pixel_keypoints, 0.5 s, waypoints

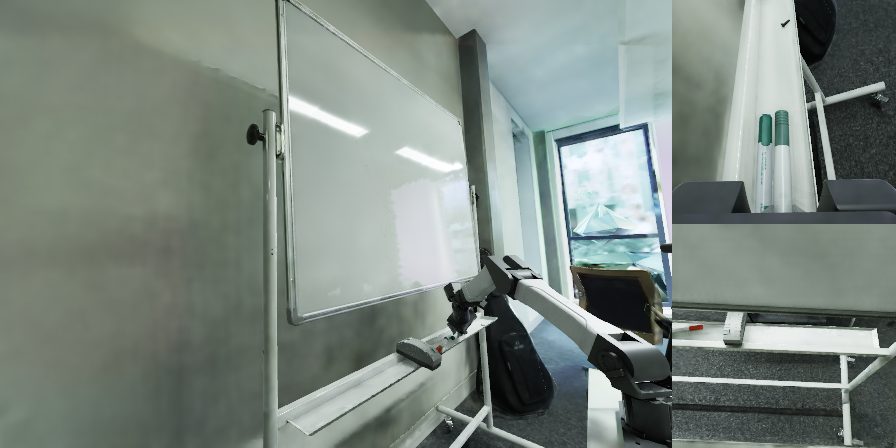R 493 452 1095, 37 65 67, 60 39 -70, 14. Camera 392, -3 -99 10

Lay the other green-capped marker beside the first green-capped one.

R616649501617664497621669506
